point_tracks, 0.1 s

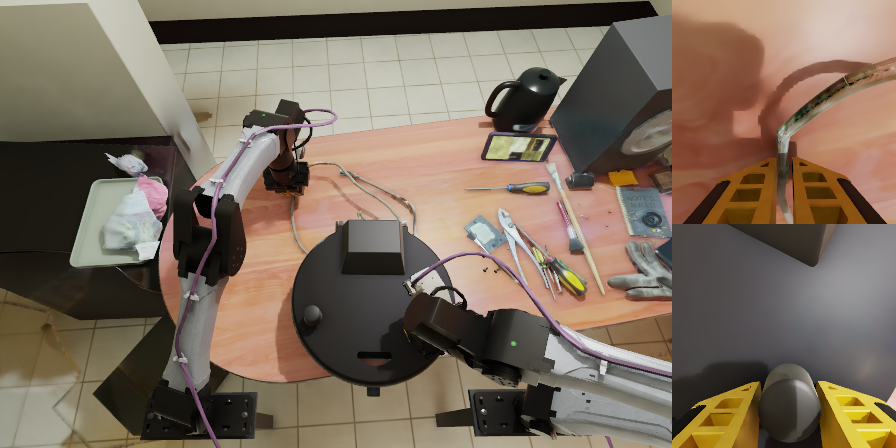R 156 171 714, -21 1 98, 89 -42 19, 33. L -101 -78 947, 10 41 91, 99 1 -12, 6. Camera 830, -2 -46 -89
0: (456.5, 336.4, 0.596)
1: (410.3, 325.8, 0.709)
2: (435.0, 312.1, 0.719)
10: (282.1, 163.8, 0.838)
11: (298.9, 191.3, 0.946)
12: (288.1, 191.3, 0.949)

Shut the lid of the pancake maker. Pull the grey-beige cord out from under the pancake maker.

0: (463.7, 350.5, 0.588)
1: (417.4, 341.3, 0.699)
2: (433.4, 328.3, 0.708)
10: (271.1, 157.6, 0.843)
11: (285.6, 182.4, 0.955)
12: (277.6, 180.9, 0.957)
